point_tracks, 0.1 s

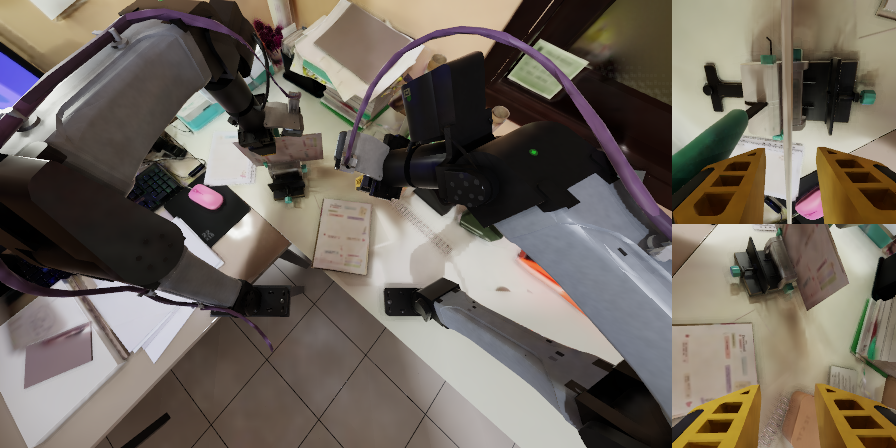R 54 -107 377, -47 -21 86, 22 -97 -12, 31. L -162 -203 463, 7 10 99, 13 99 -11, 30. Camera 561, 0 -29 -96
0: (411.9, 167.7, 0.274)
1: (360.1, 183.0, 0.380)
2: (366.1, 157.6, 0.373)
10: (242.5, 106.6, 0.344)
11: (271.1, 151.2, 0.460)
12: (269.2, 132.1, 0.465)

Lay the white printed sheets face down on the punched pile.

0: (411.9, 167.8, 0.274)
1: (360.2, 182.8, 0.380)
2: (366.1, 157.8, 0.374)
10: (243.1, 107.0, 0.345)
11: (271.7, 150.9, 0.462)
12: (269.9, 131.7, 0.467)
